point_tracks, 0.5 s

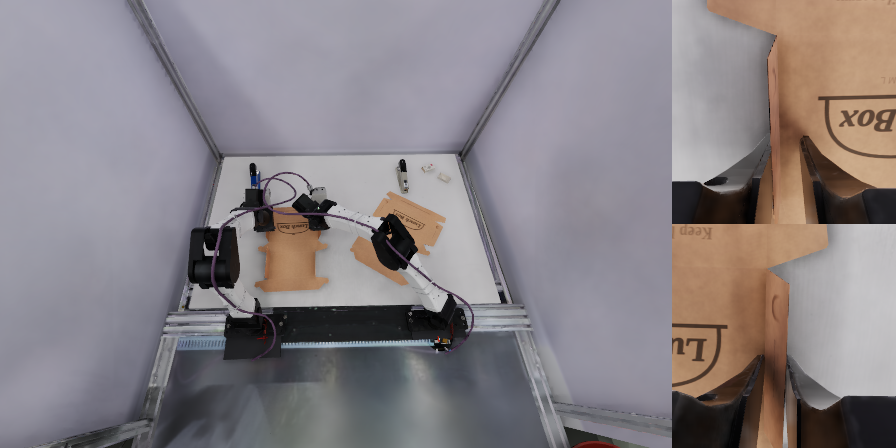R -67 2 1064, -4 -10 99, 100 -6 4, 16. L -265 15 1058, 3 1 100, 99 -10 -3, 17. Camera 951, 0 -49 -87
0: (318.6, 227.7, 0.945)
1: (314.8, 224.7, 1.064)
2: (323.8, 224.1, 1.065)
10: (260.4, 227.9, 0.938)
11: (274.5, 227.3, 1.057)
12: (265.4, 228.2, 1.059)

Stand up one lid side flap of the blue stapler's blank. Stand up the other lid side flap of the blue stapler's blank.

0: (317.0, 225.3, 0.933)
1: (312.2, 221.0, 1.051)
2: (322.5, 220.6, 1.053)
10: (259.1, 225.0, 0.926)
11: (272.8, 224.0, 1.046)
12: (262.4, 224.7, 1.046)
